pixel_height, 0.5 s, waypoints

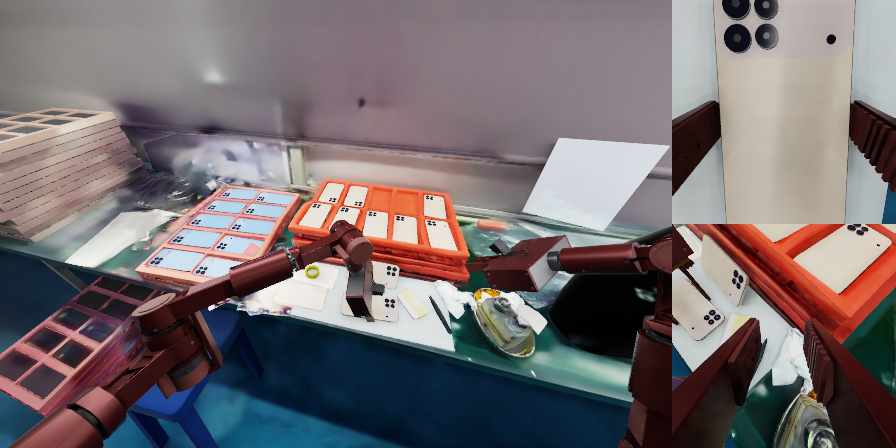R 349 449 374, -37 73 57, 84 0 55, 27. L 101 625 366, 31 95 -6, -16 -1 -99, 78. Base. Camera 646, 0 64 77, 100 0 0

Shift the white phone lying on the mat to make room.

R476264197500500500501 L370305022501495499510 B500500500
